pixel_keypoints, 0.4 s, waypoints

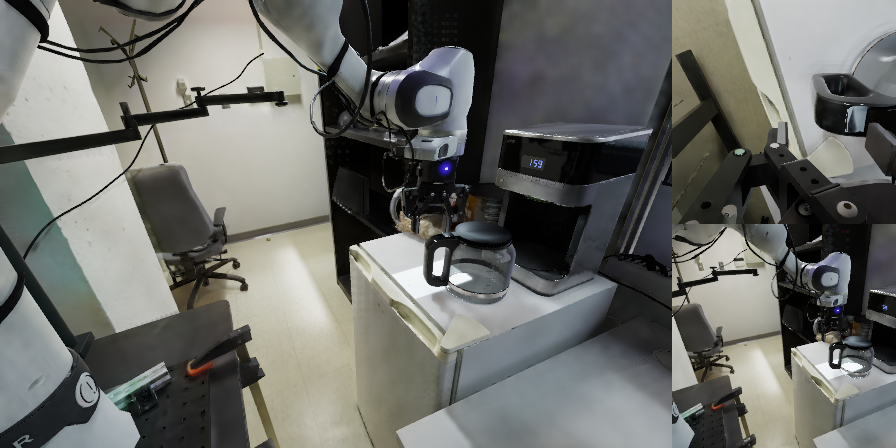R 212 12 623, 3 92 40, 100 -5 3, 59. Camera 462, -7 -91 -42

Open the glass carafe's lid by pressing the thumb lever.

R604436515579515515616511515
